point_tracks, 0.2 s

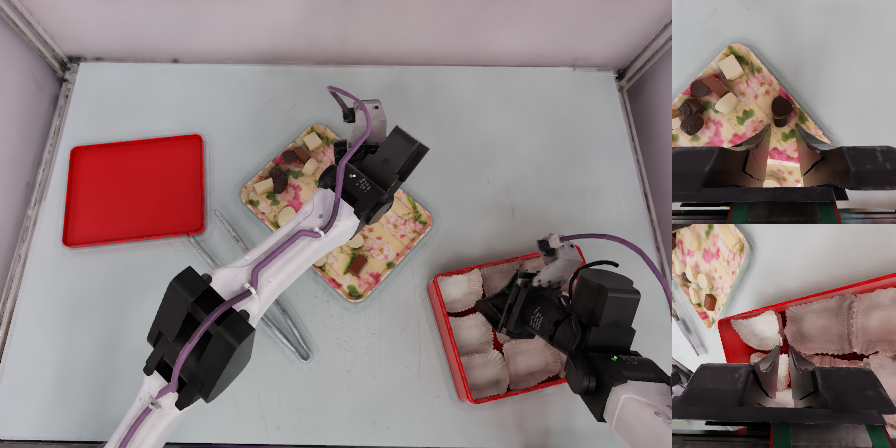R 248 130 719, -38 -33 87, 90 11 43, 14. L 42 -83 788, -6 -42 91, 100 -10 2, 35. Camera 750, 0 -33 -94
0: (545.0, 344.7, 0.615)
1: (479.5, 302.8, 0.712)
2: (494.8, 303.5, 0.726)
10: (368.0, 202.7, 0.679)
11: (375.0, 176.5, 0.789)
12: (344.3, 179.4, 0.787)

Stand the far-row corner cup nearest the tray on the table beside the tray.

0: (546.2, 338.6, 0.613)
1: (481.4, 295.5, 0.709)
2: (496.4, 296.2, 0.723)
10: (365.0, 201.8, 0.689)
11: (371.9, 176.0, 0.799)
12: (342.0, 178.7, 0.797)
